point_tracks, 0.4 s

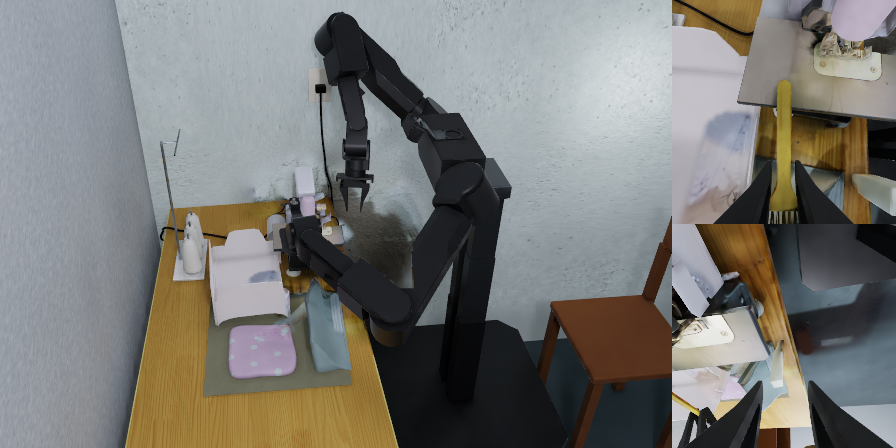R 50 -46 1843, -3 97 24, 100 5 -6, 34. L -100 62 1739, -15 30 94, 97 -15 21, 18. Camera 1188, 0 -83 -56
0: (355.6, 164.5, 1.814)
1: (344.3, 206.9, 1.845)
2: (363.7, 207.8, 1.842)
10: (302.6, 234.5, 1.626)
11: (304.8, 246.3, 1.743)
12: (290.7, 248.7, 1.735)

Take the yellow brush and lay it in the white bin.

0: (355.6, 164.5, 1.815)
1: (344.0, 206.9, 1.845)
2: (363.8, 207.8, 1.842)
10: (283.1, 239.8, 1.633)
11: (281.3, 252.9, 1.746)
12: (273.9, 254.4, 1.741)
